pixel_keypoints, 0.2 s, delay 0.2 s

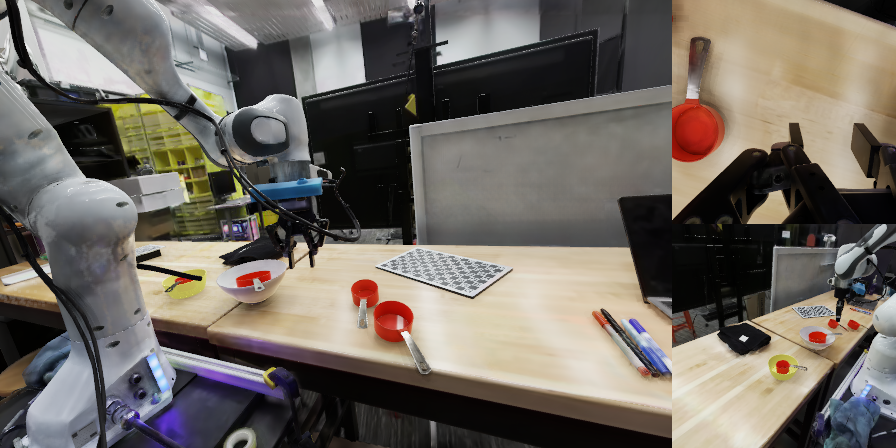R -75 85 652, 11 99 11, -99 9 14, 42. Camera 339, -13 -97 -23

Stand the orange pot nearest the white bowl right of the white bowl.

R487479412510563424477567424
